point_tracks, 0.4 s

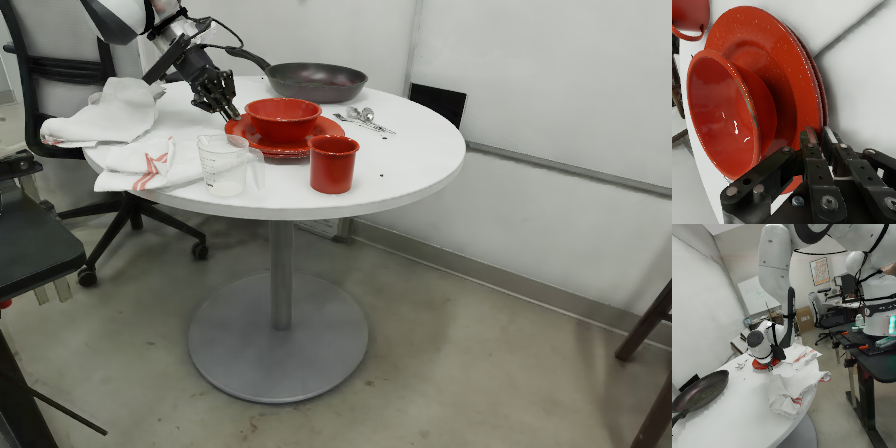R -233 -242 980, 57 79 24, -76 39 52, 11. Camera 357, 7 -85 -52
0: (199.1, 71.1, 0.951)
1: (237.6, 113.7, 0.972)
2: (228.8, 120.8, 0.988)

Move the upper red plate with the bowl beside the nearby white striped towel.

0: (185.0, 74.8, 0.969)
1: (230.2, 102.2, 0.965)
2: (227.2, 109.5, 0.976)
